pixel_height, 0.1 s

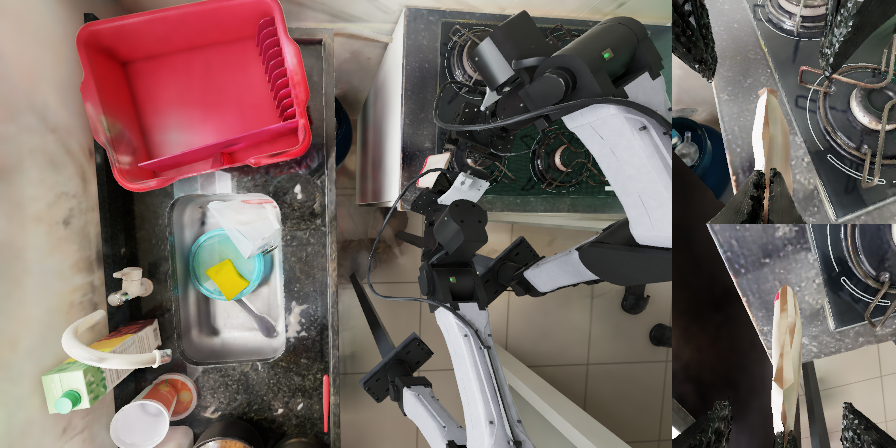R 280 501 119, -2 99 -14, 94 -3 -34, 54. L 262 528 62, 28 57 77, 94 -1 -34, 6. Camera 667, 6 100 -7, 100 -6 0

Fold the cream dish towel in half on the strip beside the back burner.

R452154146494499503499 L442178140500500500494
